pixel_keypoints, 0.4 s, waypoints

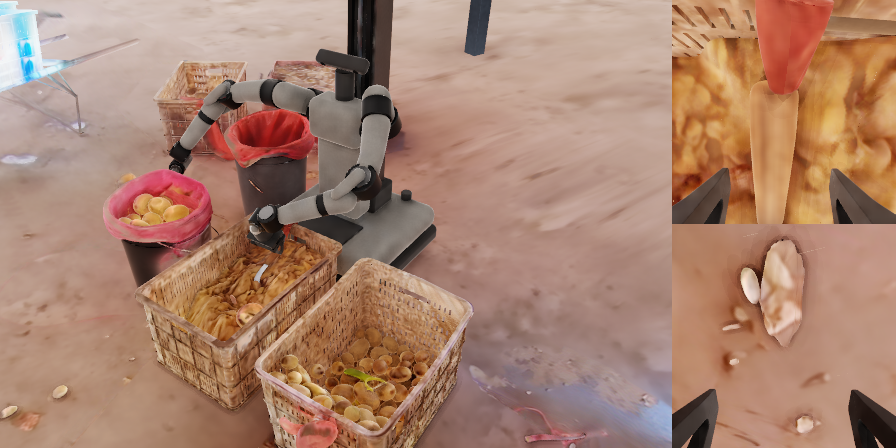R -607 -62 2260, -3 81 59, -99 -10 8, 70. L -198 78 1891, 24 53 81, 84 30 -45, 52. Base. Camera 1364, 0 -83 -56

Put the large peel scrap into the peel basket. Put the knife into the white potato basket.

R344463524360502524335498525 L425507498448543497428530499 B500500501
